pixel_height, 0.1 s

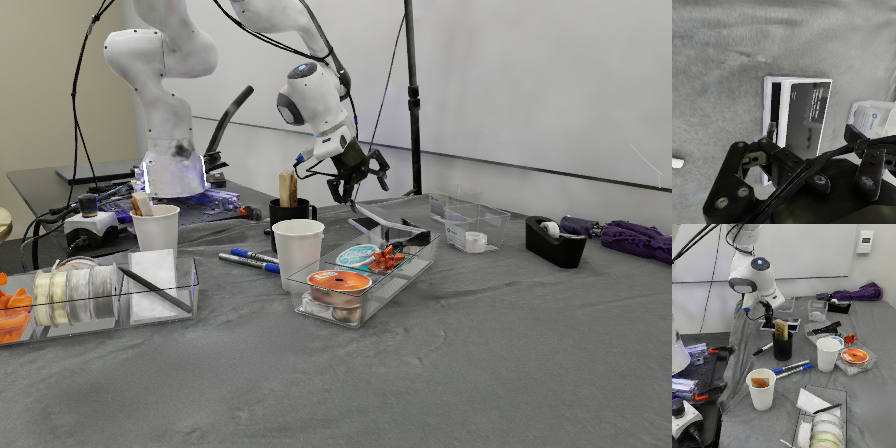R 84 290 1152, 45 87 21, 79 -49 38, 84. Camera 353, 0 29 96, 100 0 0

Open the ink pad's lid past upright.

R371202061500501500499
